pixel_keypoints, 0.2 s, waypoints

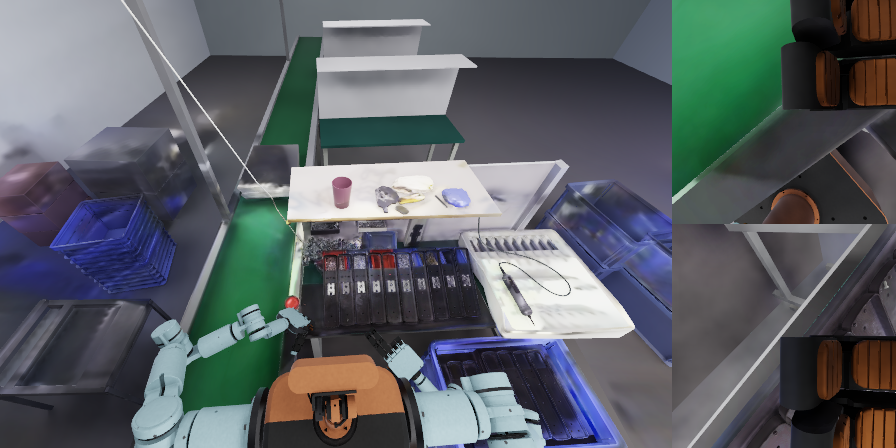R 208 538 1106, -4 29 96, 31 91 -26, 145, tips -79 -43 124, -126 -204 92, -100 -217 87, -14 -82 62, 5 -92 53. L -169 494 1123, -35 93 14, 9 -11 99, 141, tips -81 50 120, -116 207 90, -91 219 86, -12 83 62, 8 91 52. Camera 1219, 0 -69 -73

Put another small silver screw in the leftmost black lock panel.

R557701500543661502557726499t500500500i500500500m500500499l500500500 L470633490465657487455685497t500501500i499501499m500501499r500500499l500500501
